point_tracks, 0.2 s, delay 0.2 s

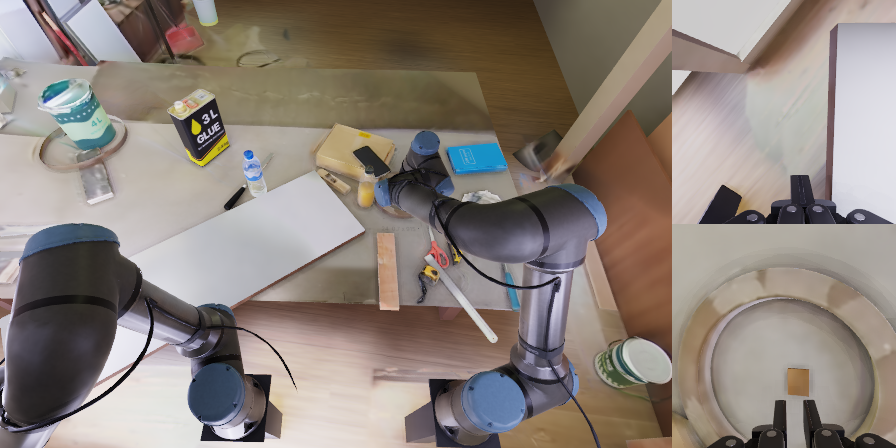R 249 -127 1284, -1 35 94, -1 94 -35, 14. L -717 488 912, -1 56 83, -56 -69 46, 0. Camera 1057, 1 -56 -83
0: (410.6, 173.4, 1.172)
1: (403.5, 185.1, 1.290)
2: (404.0, 193.5, 1.278)
10: (27.7, 405.0, 0.812)
11: (60.1, 407.5, 0.916)
12: (61.7, 414.7, 0.907)

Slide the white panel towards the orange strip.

0: (401.0, 161.4, 1.068)
1: (393.1, 177.0, 1.184)
2: (394.0, 182.3, 1.177)
10: (27.7, 405.0, 0.812)
11: (60.2, 407.5, 0.916)
12: (61.7, 414.7, 0.907)
